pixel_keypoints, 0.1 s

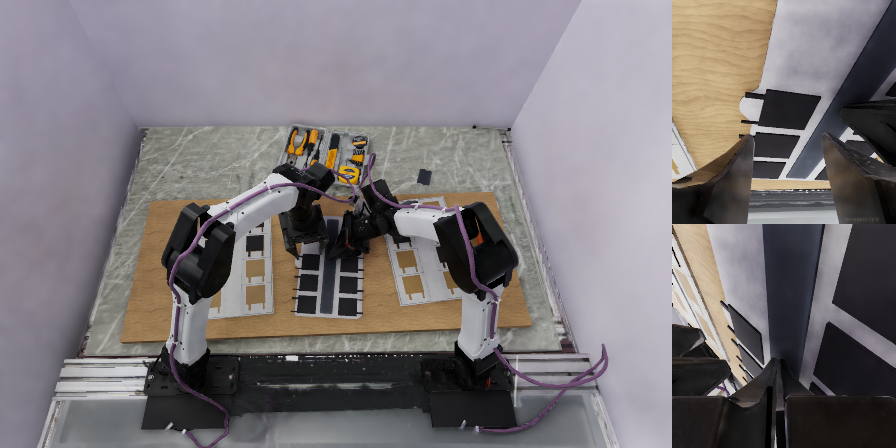R -8 76 1035, -76 31 57, 65 39 65, 0. L -69 65 1003, 2 47 88, 97 -21 9, 51. Camera 964, 2 -50 -86

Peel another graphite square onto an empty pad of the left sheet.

R535525504496544507501547506 L472511508490543505459547508
